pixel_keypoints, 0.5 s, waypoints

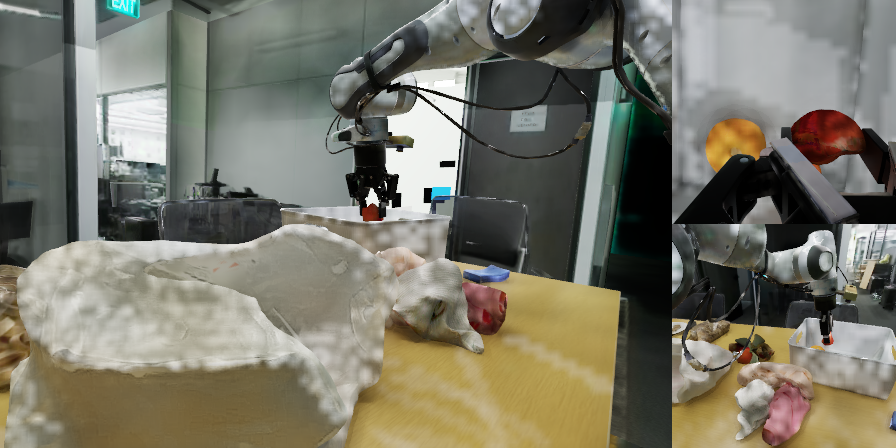R 89 -27 956, 7 97 23, 74 11 -67, 55. Camera 254, 6 -99 -12

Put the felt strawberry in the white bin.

R528482524526550511536555540
